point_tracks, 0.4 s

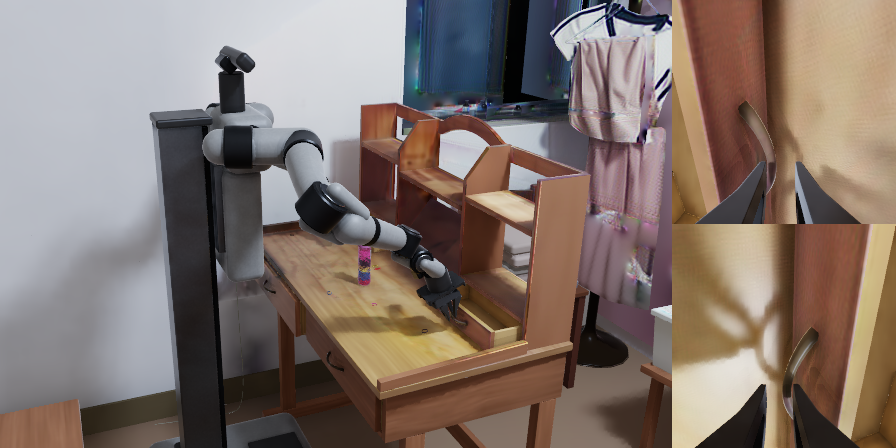R 275 219 1693, 34 82 46, 86 -47 20, 15. L 32 13 2253, 34 83 44, -86 46 -20, 15. Camera 831, 0 -94 -34
0: (436.5, 275.8, 1.637)
1: (444.3, 318.3, 1.690)
2: (456.1, 311.2, 1.696)
10: (333.2, 196.3, 2.199)
11: (341.3, 230.5, 2.249)
12: (350.8, 225.3, 2.256)

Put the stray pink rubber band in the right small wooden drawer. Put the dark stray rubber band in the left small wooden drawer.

0: (431.5, 260.1, 1.614)
1: (439.9, 304.1, 1.664)
2: (452.3, 296.6, 1.672)
10: (328.0, 183.6, 2.181)
11: (336.3, 218.2, 2.232)
12: (346.1, 212.9, 2.239)
